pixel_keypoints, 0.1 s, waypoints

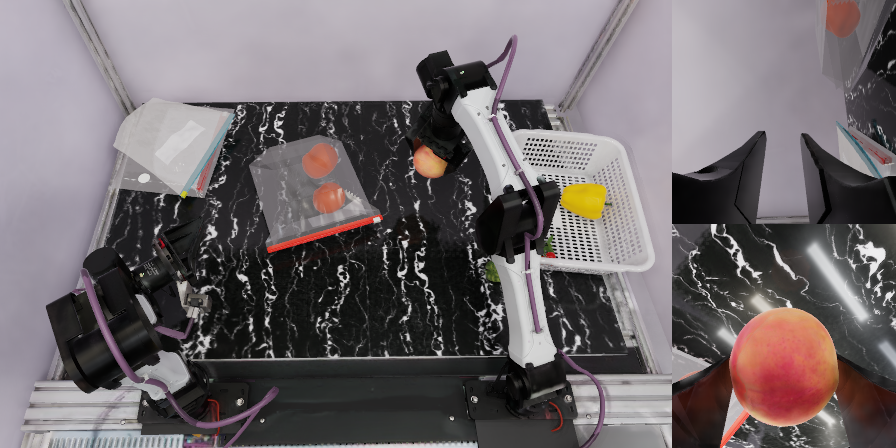R 207 -138 1004, 15 26 95, 77 58 -28, 76. L -265 9 913, 79 -51 32, -10 41 91, 30. Camera 941, 0 -51 -86

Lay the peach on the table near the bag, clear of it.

R575373534558397525586416539 L307555500366515503362498497
